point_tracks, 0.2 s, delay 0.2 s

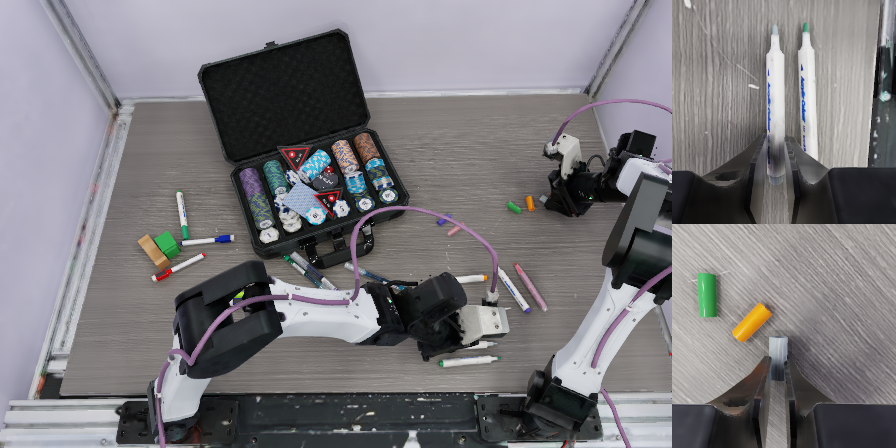R 444 -46 1083, -45 -5 89, 70 -64 31, 11. L 207 212 932, 72 32 62, 4 87 -50, 12. Camera 951, -3 -50 -86
0: (603.5, 202.3, 0.976)
1: (546.8, 206.3, 1.079)
2: (555.3, 196.9, 1.088)
10: (409.8, 330.1, 0.858)
11: (453.7, 352.3, 0.924)
12: (451.0, 334.7, 0.940)

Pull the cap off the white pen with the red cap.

0: (603.2, 204.6, 0.981)
1: (546.9, 206.1, 1.083)
2: (552.3, 200.1, 1.090)
10: (409.6, 332.1, 0.872)
11: (452.8, 348.7, 0.942)
12: (450.7, 337.9, 0.952)
